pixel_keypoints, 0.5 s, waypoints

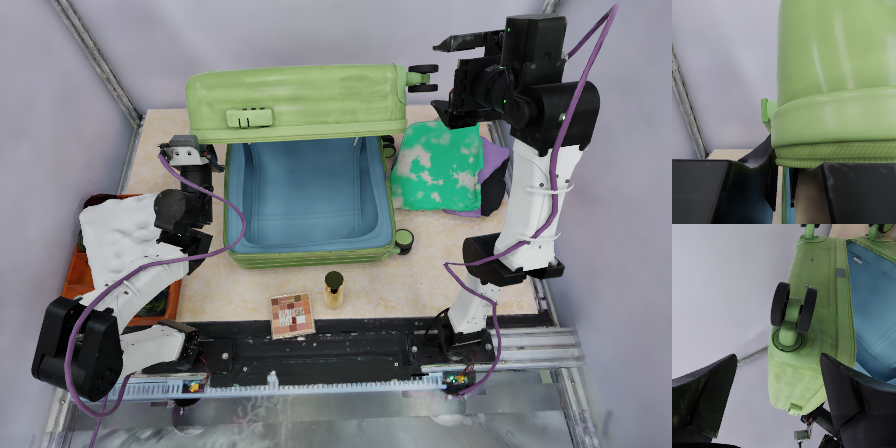R 179 -251 652, -16 -50 85, 8 85 52, 85. L -272 -191 777, -4 -100 8, 100 -4 4, 7. Camera 956, 1 -46 -89

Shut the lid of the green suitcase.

R636303512605231513602332512 L367447500371359500362359500
